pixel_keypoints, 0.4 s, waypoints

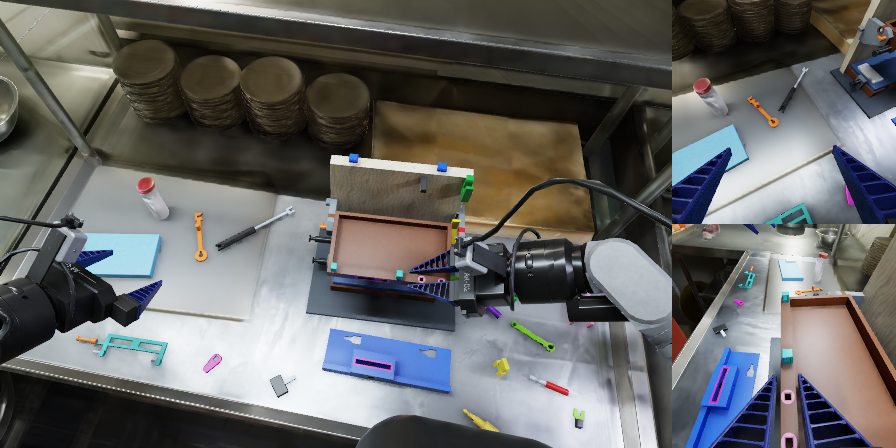R 126 88 753, -88 10 47, 12 -90 42, 24. L -319 69 728, 43 -30 85, 86 43 -28, 103. Camera 851, 0 -51 -86

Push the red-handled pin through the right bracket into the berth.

R655575500579601499580559502
